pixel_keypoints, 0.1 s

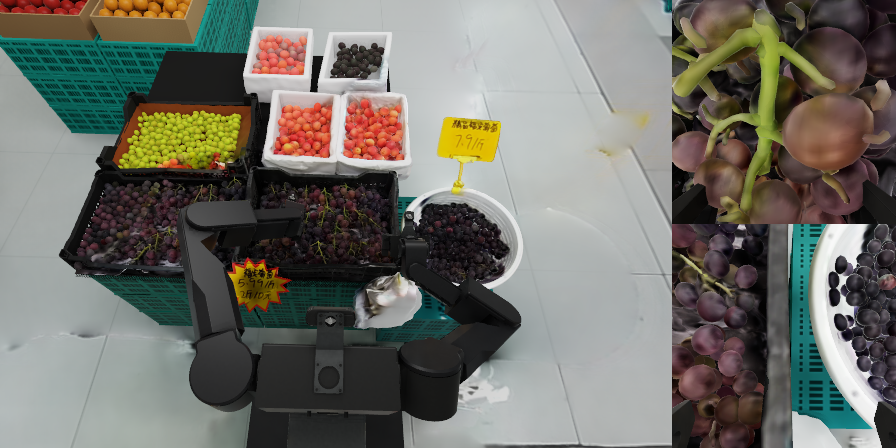R 213 62 1180, -1 -6 100, 100 3 1, 99. L -186 38 1244, -32 45 83, 94 25 23, 70. Camera 1181, 2 -51 -86

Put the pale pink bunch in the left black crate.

R573536500547528500584530500 L453486481457516482433507483
